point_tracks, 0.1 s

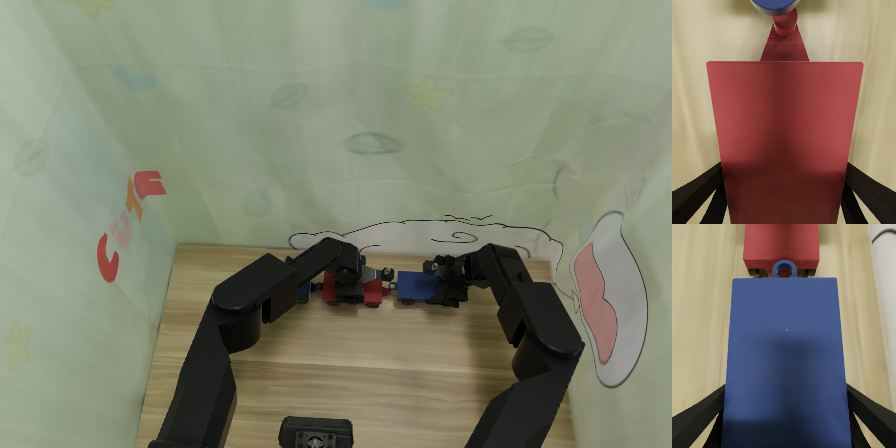R 234 158 1340, -59 35 73, 5 -88 47, 72. L 45 163 1367, 14 47 87, -7 88 -47, 72. Camera 1319, -1 -47 -88
0: (467.3, 274.1, 1.253)
1: (430.8, 305.5, 1.319)
2: (429.8, 270.6, 1.362)
10: (348.0, 269.4, 1.263)
11: (352.9, 305.7, 1.346)
12: (354.8, 271.4, 1.389)

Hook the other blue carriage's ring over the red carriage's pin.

0: (466.4, 274.5, 1.253)
1: (430.0, 301.5, 1.324)
2: (429.1, 275.2, 1.357)
10: (347.3, 269.5, 1.264)
11: (352.0, 301.5, 1.352)
12: (353.4, 275.7, 1.385)
